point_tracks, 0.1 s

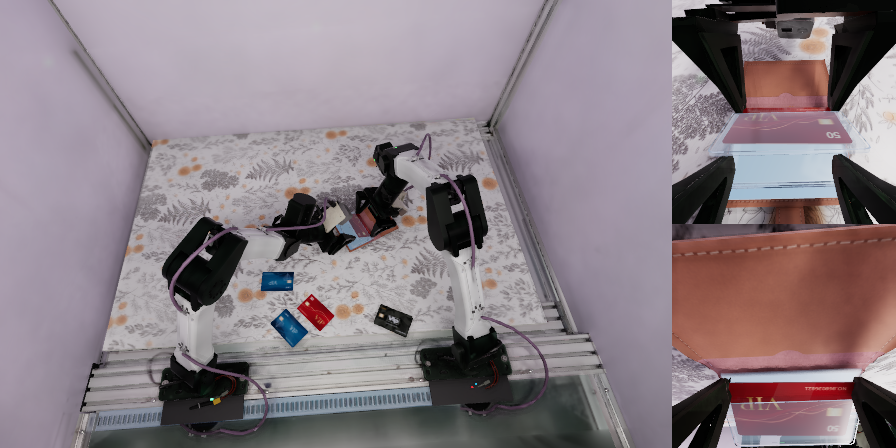R 87 -6 1024, -41 65 64, 44 76 -48, 84. L 26 12 1002, 76 -6 65, 45 76 -46, 70. Camera 912, -2 -49 -87
0: (387.9, 192.2, 0.947)
1: (358.1, 208.5, 1.049)
2: (375.7, 236.2, 0.998)
10: (310.6, 231.6, 0.925)
11: (353.1, 241.2, 0.982)
12: (338.0, 216.1, 1.023)

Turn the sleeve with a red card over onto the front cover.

0: (388.0, 192.3, 0.947)
1: (359.3, 210.4, 1.045)
2: (374.5, 234.3, 1.002)
10: (314.1, 231.0, 0.927)
11: (356.0, 240.0, 0.985)
12: (340.4, 215.6, 1.027)
